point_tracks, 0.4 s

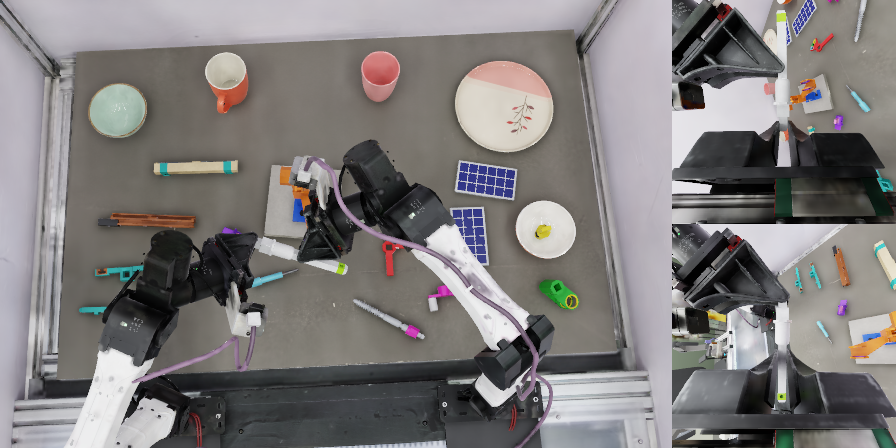R -53 42 1154, -87 30 40, 13 -64 76, 12. L -135 33 1152, 76 -24 60, -28 72 64, 12. Camera 1441, 0 -26 -97
0: (369.2, 228.2, 1.107)
1: (301.3, 257.0, 1.142)
2: (304.7, 243.6, 1.167)
10: (185.1, 264.8, 1.079)
11: (249.5, 251.4, 1.162)
12: (253.6, 237.3, 1.141)

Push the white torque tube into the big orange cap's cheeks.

0: (369.2, 228.2, 1.107)
1: (300.3, 261.3, 1.135)
2: (305.7, 239.6, 1.174)
10: (184.7, 265.0, 1.079)
11: (249.9, 249.4, 1.158)
12: (252.4, 240.6, 1.146)
